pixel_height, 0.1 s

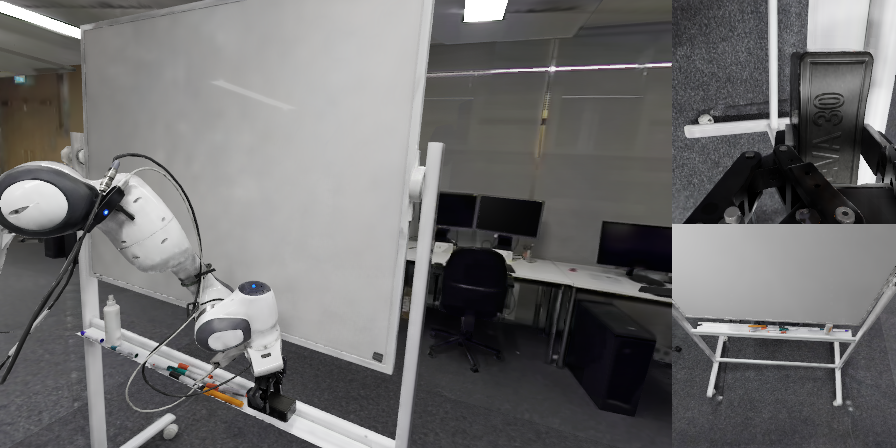R -125 605 768, 11 97 20, 41 -23 88, 52. Camera 680, 1 17 99, 100 -7 0

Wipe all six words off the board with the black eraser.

R271401055501501502460
